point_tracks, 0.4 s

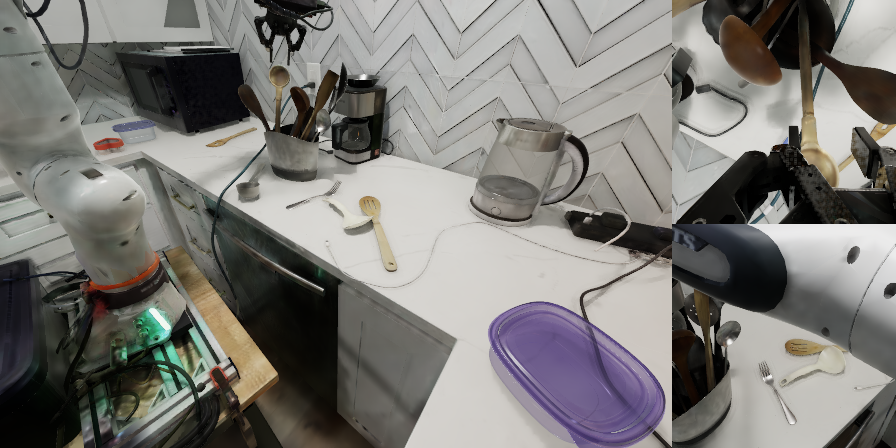R -163 -481 787, -19 62 76, -98 -6 -20, 40. Camera 411, 0 -81 -58
0: (281.8, 8.8, 0.695)
1: (290.7, 61.0, 0.793)
2: (269.6, 57.2, 0.781)

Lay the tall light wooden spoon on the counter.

0: (278.6, 48.7, 0.755)
1: (288.0, 86.1, 0.870)
2: (268.8, 83.3, 0.858)
